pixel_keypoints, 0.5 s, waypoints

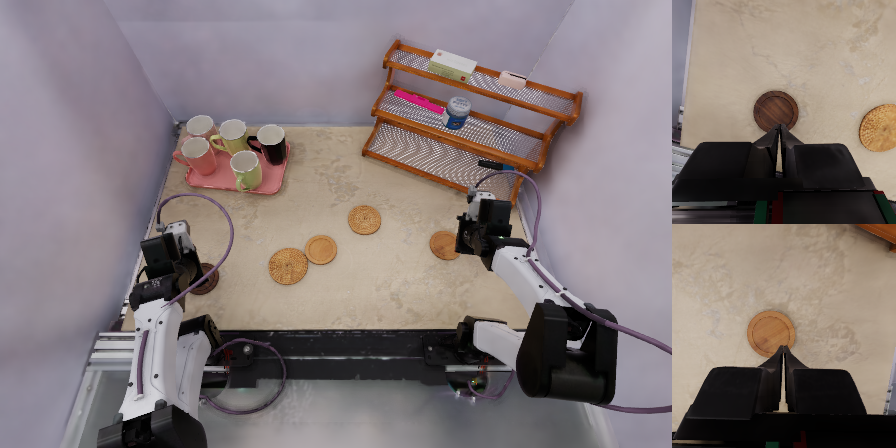R 339 49 883, 6 -15 99, 100 9 -5, 0. L -354 127 828, -19 -12 98, 95 -27 15, 0. Camera 851, 0 -48 -88

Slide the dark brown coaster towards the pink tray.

R588516525566503516572500520 L355592549368564539362567539
